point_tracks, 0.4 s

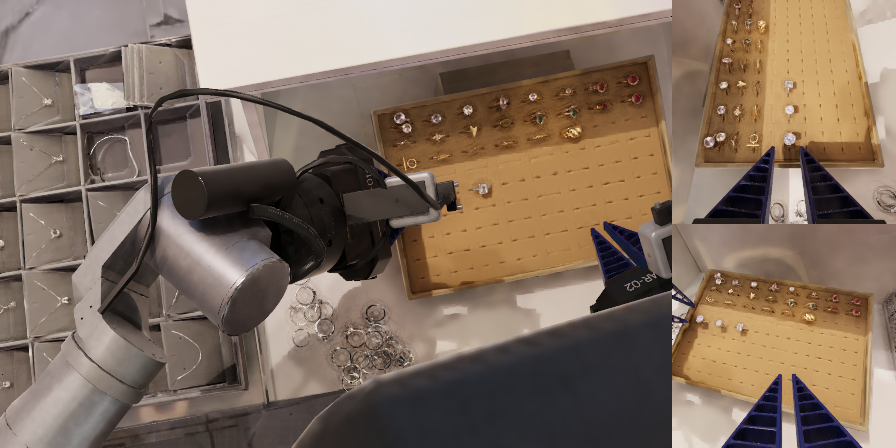R 254 8 792, -33 -59 74, 90 -43 6, 12. L 67 -22 830, 63 -15 76, 19 98 3, 27. Camera 875, 0 -23 -97
0: (685.0, 317.2, 0.703)
1: (588.8, 239.8, 0.791)
2: (618.7, 225.2, 0.793)
10: (326.3, 219.5, 0.738)
11: (408.3, 225.1, 0.830)
12: (399.5, 179.0, 0.829)

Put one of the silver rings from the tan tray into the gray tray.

0: (685.1, 317.4, 0.703)
1: (589.4, 239.8, 0.791)
2: (618.4, 225.6, 0.793)
10: (334.4, 217.5, 0.747)
11: (414.5, 222.9, 0.839)
12: (406.0, 178.1, 0.838)
